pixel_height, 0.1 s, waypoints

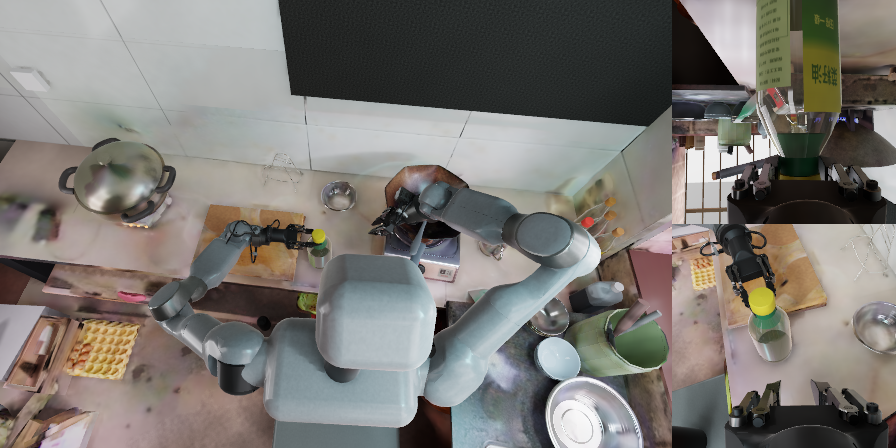R 126 1094 562, -50 85 14, 35 5 94, 36. L -60 1196 571, 99 17 -1, 1 0 100, 42. Camera 1368, 0 88 47, 100 0 0

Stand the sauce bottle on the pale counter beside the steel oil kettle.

R366229269501498501500 L318239171500500501458
